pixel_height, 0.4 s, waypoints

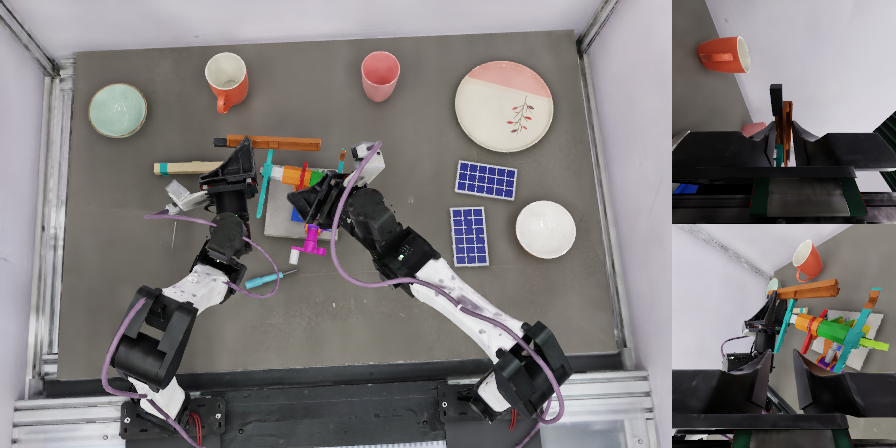R -62 1196 372, -64 36 68, 64 73 22, 33. L -173 1242 479, -14 -4 99, 2 -100 -3, 25. Camera 1441, 0 97 26, 100 0 0

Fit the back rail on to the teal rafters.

R302195245500500500501 L242153196500494500475
